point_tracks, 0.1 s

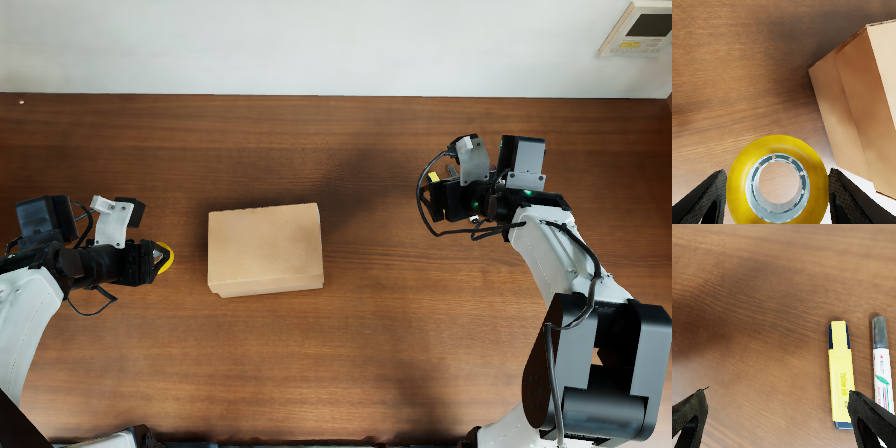R 191 -62 821, -38 -20 90, 91 -23 34, 79. L -313 52 774, 33 -6 94, 95 4 -32, 54. Camera 835, 1 -43 -90
0: (487.1, 200.1, 0.713)
1: (418.2, 195.5, 0.804)
2: (464.1, 184.0, 0.838)
10: (93.5, 264.5, 0.661)
11: (170.0, 256.0, 0.762)
12: (134.4, 253.4, 0.786)

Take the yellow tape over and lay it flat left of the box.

0: (489.5, 198.2, 0.735)
1: (427.5, 199.7, 0.838)
2: (474.4, 185.0, 0.861)
10: (101.1, 290.5, 0.681)
11: (167.4, 274.4, 0.789)
12: (135.8, 265.6, 0.802)
